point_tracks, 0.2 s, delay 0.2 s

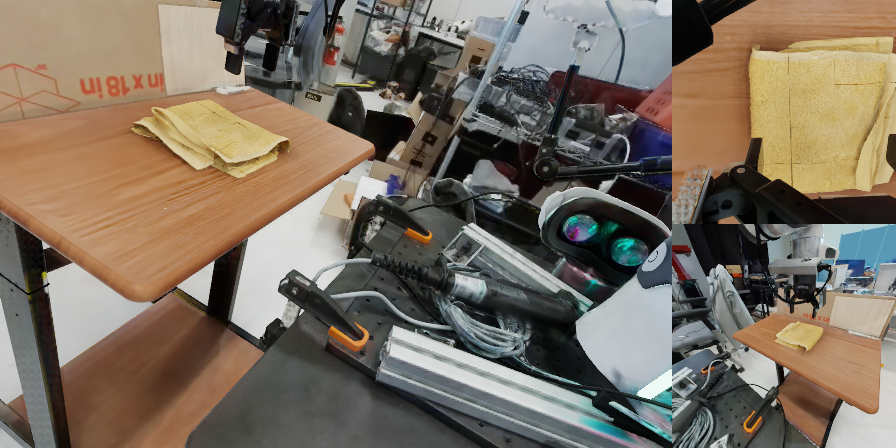R -124 -223 584, -29 82 50, -40 37 -84, 89. Camera 272, 28 -81 -52
0: (268.2, -19.1, 0.524)
1: (271.4, 70.7, 0.629)
2: (228.6, 74.5, 0.538)

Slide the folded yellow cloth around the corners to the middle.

0: (267.7, -19.2, 0.524)
1: (270.4, 70.2, 0.630)
2: (228.0, 74.3, 0.539)
